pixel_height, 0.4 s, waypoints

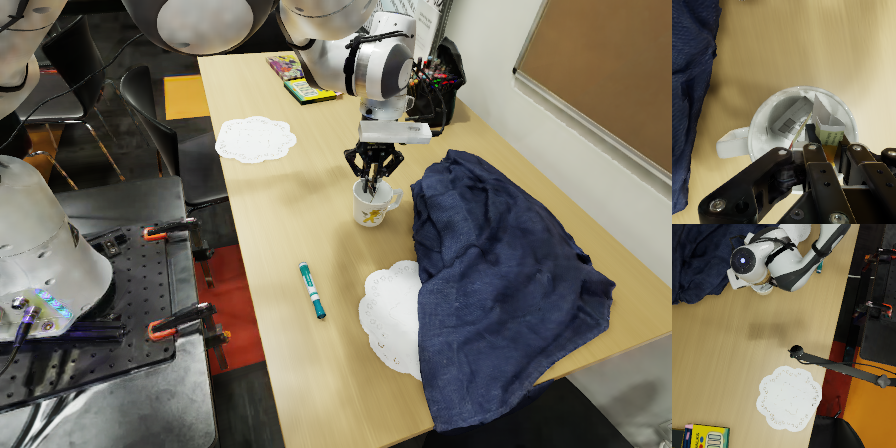R 119 543 643, 0 98 -19, -99 -3 -12, 15. Camera 650, 6 72 69, 100 -8 0

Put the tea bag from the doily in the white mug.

R369194078504501497485
